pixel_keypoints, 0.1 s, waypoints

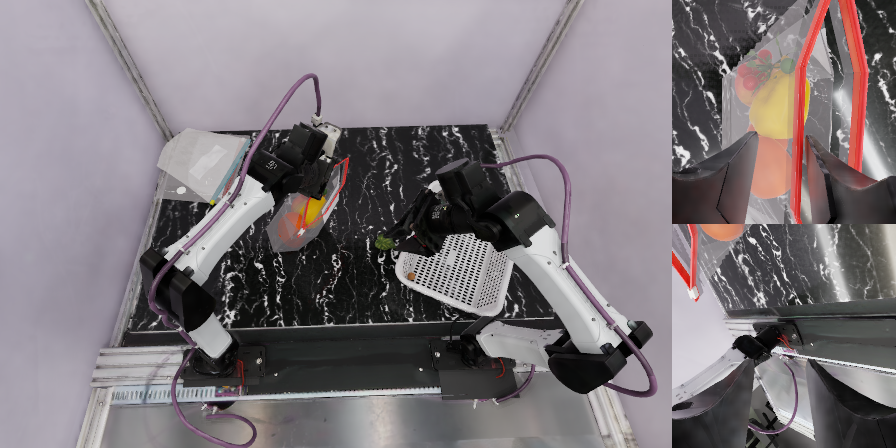R 124 29 750, -53 8 84, 69 62 37, 36. L -53 -96 869, 24 -20 95, 89 43 -14, 35. Camera 954, 0 -51 -86

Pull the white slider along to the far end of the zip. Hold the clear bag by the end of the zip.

R604515501552510502567531499 L459455448486452456467438454
